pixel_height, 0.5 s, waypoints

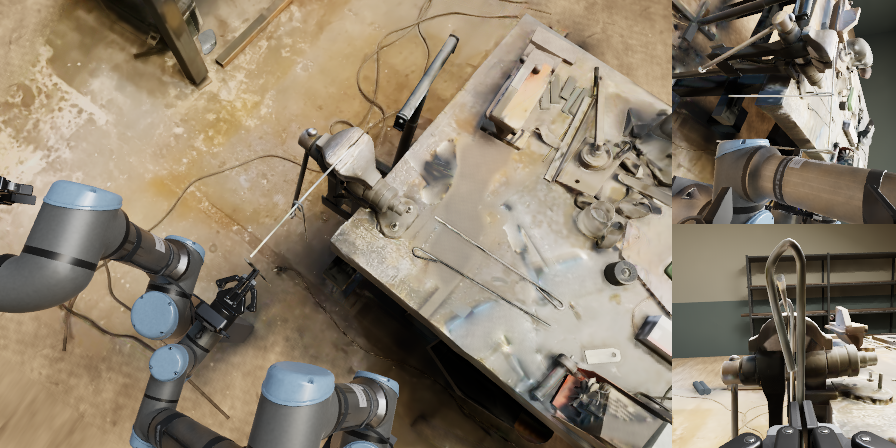R -212 1150 181, 60 2 80, 80 4 -60, 6. L -658 921 315, 87 50 0, 50 -86 -6, 88. Camera 1311, 0 96 26, 100 0 0

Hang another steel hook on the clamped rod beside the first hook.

R257267159500500500494 L035196390500500500500
